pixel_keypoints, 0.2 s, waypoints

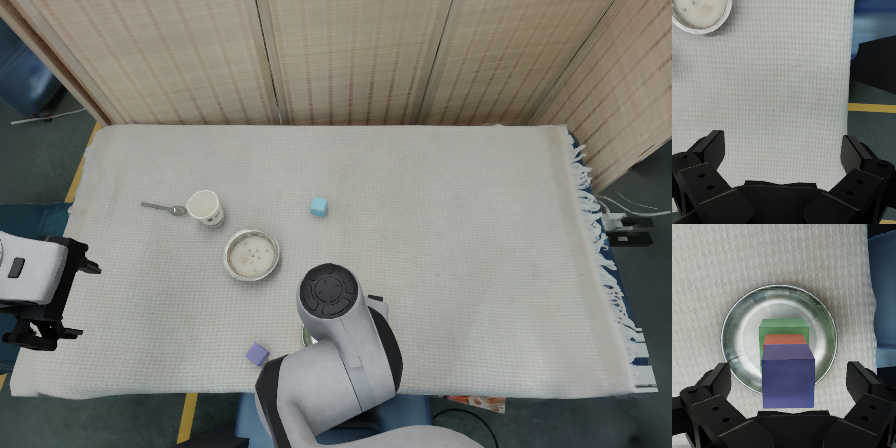R -5 212 719, 1 41 91, -17 90 -41, 84. L -379 115 542, 3 39 92, -4 92 -38, 85. Camera 858, 0 -40 -91

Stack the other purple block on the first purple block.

R495644458502617467492705462 L144582501203665501227561501
